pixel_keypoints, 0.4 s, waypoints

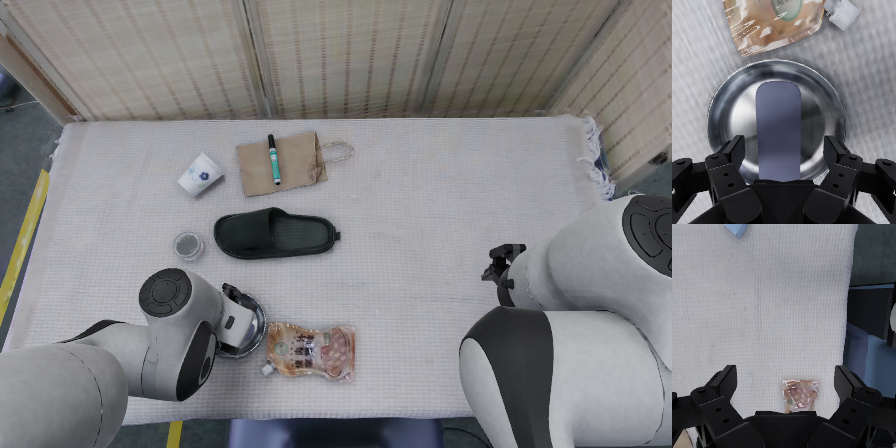R 223 121 584, -2 35 94, -1 94 -35, 85. L -229 209 854, 0 36 93, -36 87 -34, 70. Camera 910, 0 -36 -93

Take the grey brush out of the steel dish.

L379636503389666511399632495
